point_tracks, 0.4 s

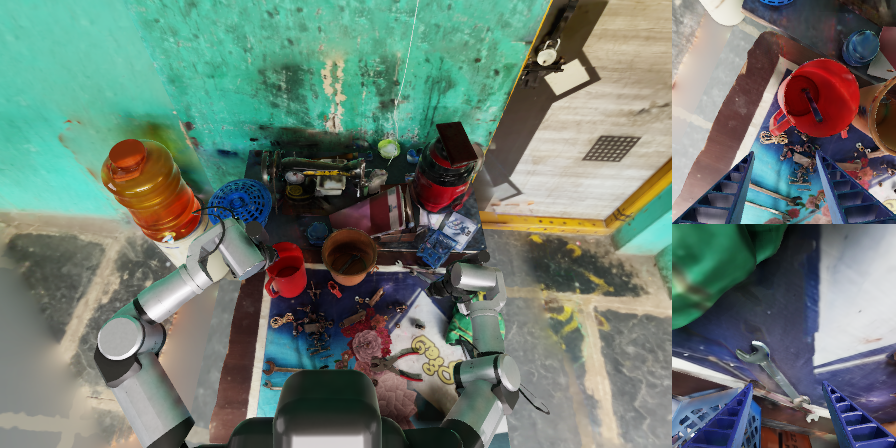R 329 206 1341, -13 28 95, -85 47 -25, 64. L -209 119 1107, -2 21 98, 91 -41 10, 59. Camera 1310, -1 -50 -87
0: (448.6, 280.4, 1.227)
1: (444.2, 279.1, 1.351)
2: (424.4, 291.9, 1.330)
10: (252.3, 262.0, 0.989)
11: (273.6, 261.0, 1.111)
12: (247.1, 273.1, 1.103)

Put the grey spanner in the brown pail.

0: (447.3, 280.7, 1.235)
1: (443.2, 279.4, 1.360)
2: (423.4, 292.2, 1.339)
10: (252.2, 262.1, 0.990)
11: (273.6, 261.0, 1.111)
12: (246.9, 273.1, 1.103)
